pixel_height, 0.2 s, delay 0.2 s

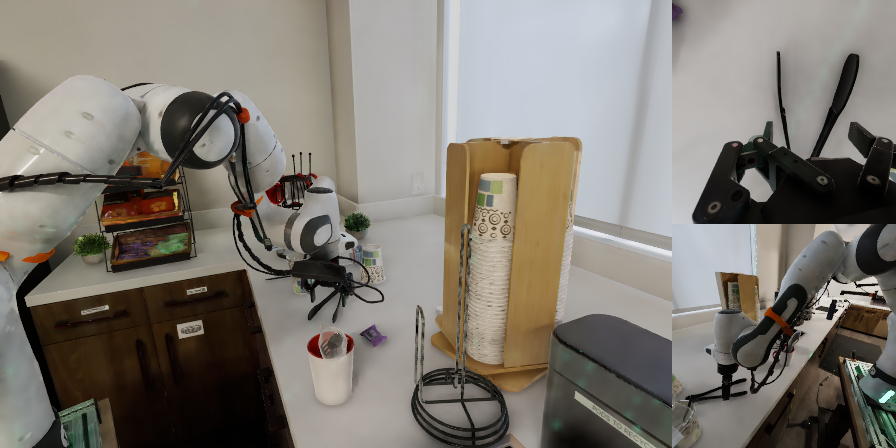R -49 498 944, 1 99 17, -96 -4 29, 89. Camera 519, -2 27 96, 100 6 0

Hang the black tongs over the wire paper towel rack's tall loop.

R330304020499502498500
